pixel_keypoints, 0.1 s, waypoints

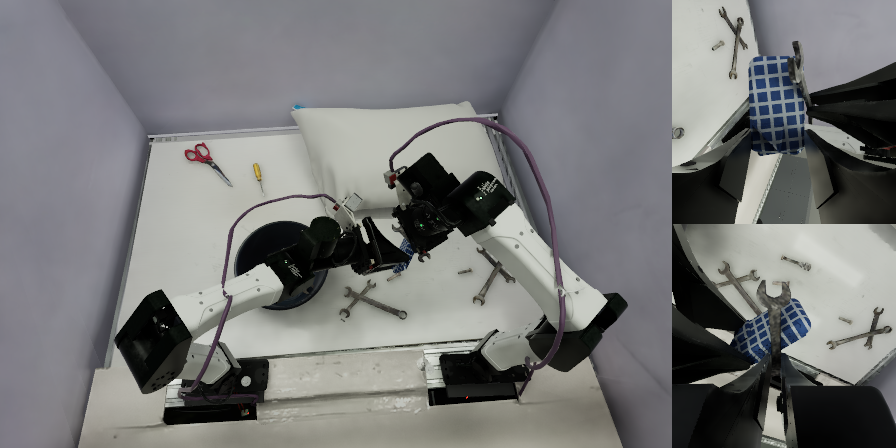R 165 41 779, -19 18 97, 83 -49 26, 10. L 126 72 802, 91 -16 38, 31 -35 -88, 53. Camera 969, -1 -47 -88

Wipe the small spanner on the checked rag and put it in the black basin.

R606517502575533503582525500 L513582472571564487564569444
